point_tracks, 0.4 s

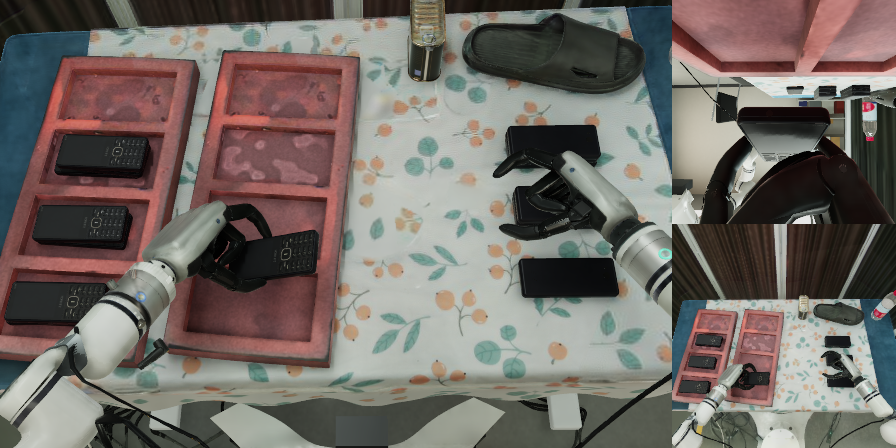R 200 -25 815, -100 0 3, 1 -90 44, 65, tips -37 85 125, -51 139 138, -41 82 79, -53 83 61, -69 81 50. L -90 42 849, 95 20 25, 8 -90 42, 53, tips 35 86 122, 58 130 138, 53 77 89, 60 78 64, 75 77 52. Camera 890, -4 -43 -90
0: (608.4, 203.0, 0.812)
1: (509.2, 235.7, 0.796)
2: (502.3, 171.7, 0.833)
3: (-0.037, 0.085, 0.125)
4: (-0.051, 0.139, 0.138)
5: (-0.041, 0.082, 0.079)
6: (-0.053, 0.083, 0.061)
7: (-0.069, 0.081, 0.050)
10: (164.0, 239.9, 0.820)
11: (266.1, 231.3, 0.865)
12: (258.8, 286.6, 0.834)
13: (0.035, 0.086, 0.122)
14: (0.058, 0.130, 0.138)
15: (0.053, 0.077, 0.089)
16: (0.060, 0.078, 0.064)
17: (0.075, 0.077, 0.052)

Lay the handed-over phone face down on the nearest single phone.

0: (541.4, 188.3, 0.825)
1: (455.3, 207.3, 0.767)
2: (449.9, 135.0, 0.808)
3: (-0.037, 0.086, 0.125)
10: (215.1, 203.2, 0.843)
11: (310.7, 175.1, 0.825)
12: (307.6, 218.0, 0.801)
